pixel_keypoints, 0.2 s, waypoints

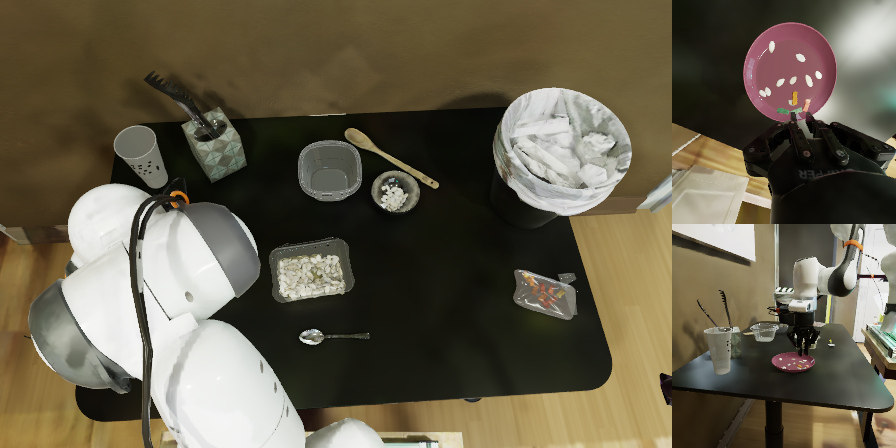R -386 121 1124, 0 45 89, 57 73 -37, 24. Camera 1137, 0 -45 -89

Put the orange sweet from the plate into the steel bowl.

R325546518338567515344585517
